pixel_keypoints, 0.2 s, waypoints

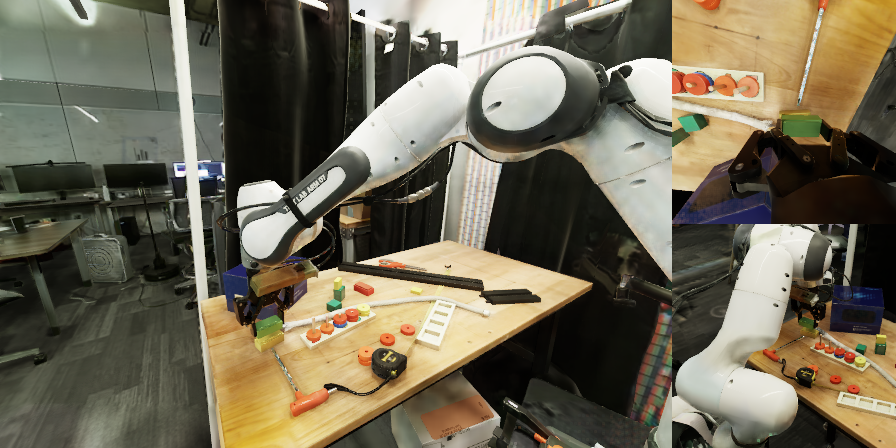R -163 247 653, 1 96 27, -77 18 -62, 64. Camera 448, -2 -97 -24

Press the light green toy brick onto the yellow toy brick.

R429579514441642492425653527
